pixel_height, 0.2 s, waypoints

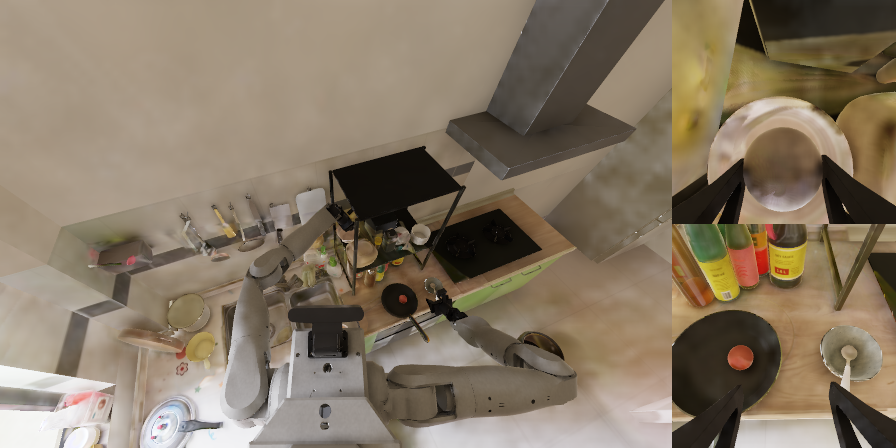R 481 1331 523, -28 58 77, 94 -1 35, 62. L 44 1117 861, 42 88 24, 51 0 -86, 53. Camera 1540, -2 79 62, 100 3 0

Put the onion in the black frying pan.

R433298209500500500501 L347227442504499494493
